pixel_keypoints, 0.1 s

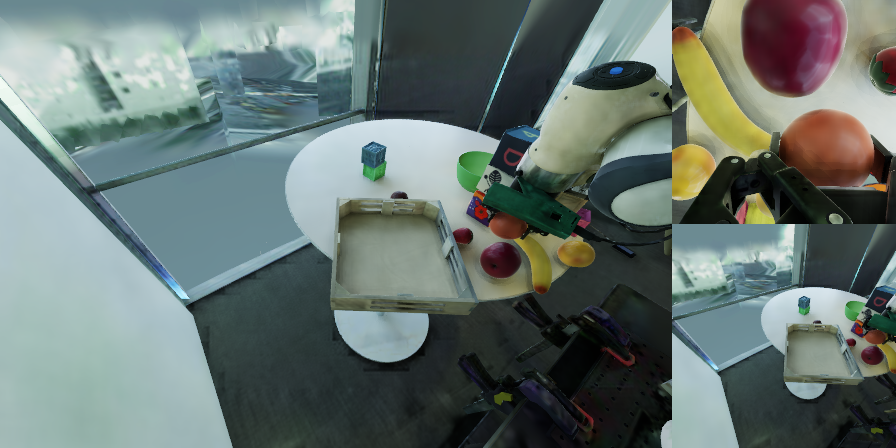R 403 5 587, 16 56 81, -72 -49 49, 69. Camera 493, 0 -70 -72

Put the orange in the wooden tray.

R684433479674499493646480470
